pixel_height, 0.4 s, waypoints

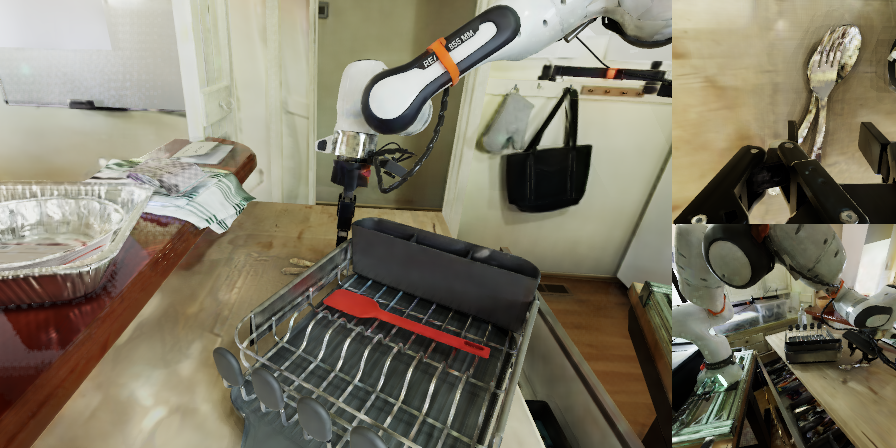R 27 383 702, -8 97 -24, -5 -25 -97, 46. Camera 456, 2 44 90, 100 -4 0

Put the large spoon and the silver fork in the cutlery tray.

R335265016501499502501
